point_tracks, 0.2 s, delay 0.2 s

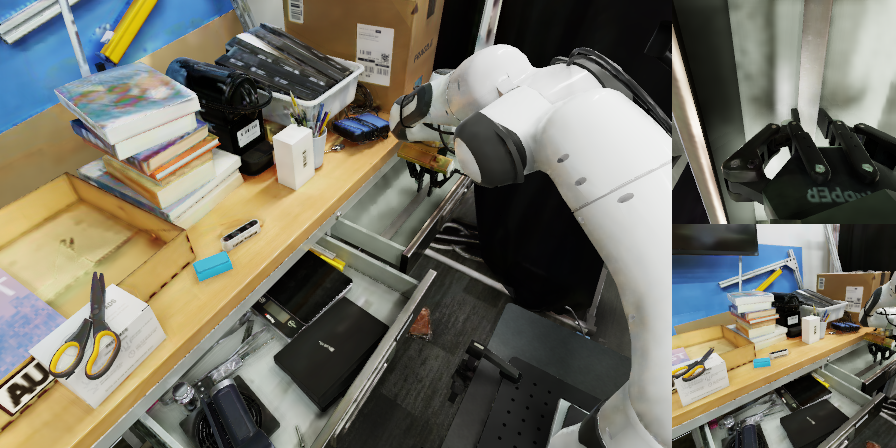R 256 -98 1161, -1 73 68, -82 -40 42, 26. Camera 935, 0 -72 -69
0: (432.1, 154.5, 1.079)
1: (432.2, 192.8, 1.151)
2: (417.7, 187.0, 1.170)

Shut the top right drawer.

0: (431.5, 153.2, 1.083)
1: (434.5, 192.3, 1.153)
2: (415.1, 184.6, 1.179)
